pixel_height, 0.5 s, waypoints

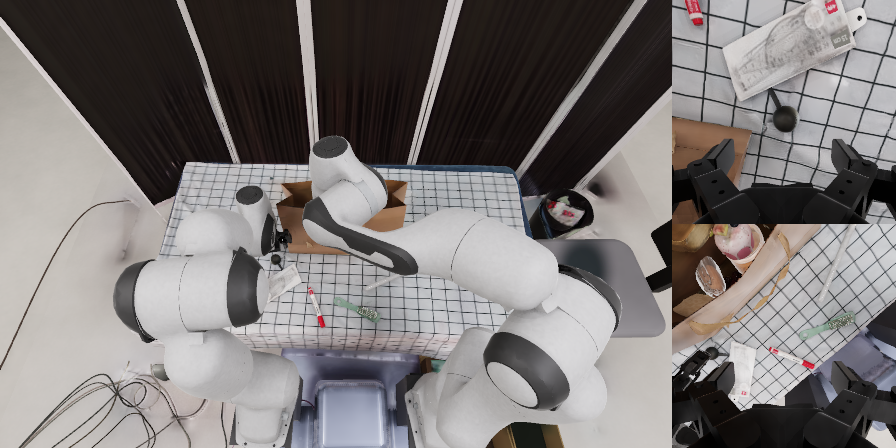R -18 844 465, 0 100 -3, 70 -2 -71, 85. L -229 1067 529, 0 100 4, -99 0 -15, 85. Camera 1182, -1 86 50, 100 1 0

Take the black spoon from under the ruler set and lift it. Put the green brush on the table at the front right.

R333233335503501499500 L272247111500499500499
